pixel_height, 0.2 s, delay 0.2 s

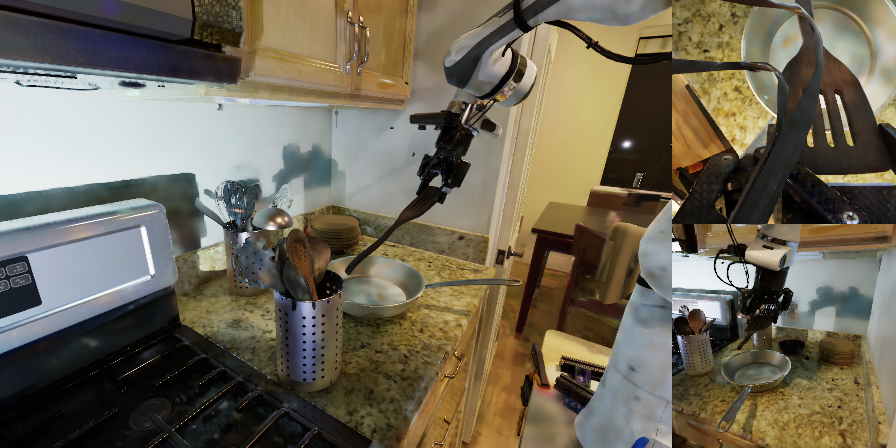R 225 182 764, -34 93 -15, -33 3 94, 73. Camera 452, 1 31 95, 100 -2 0

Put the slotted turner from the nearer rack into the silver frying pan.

R433219210499507517460
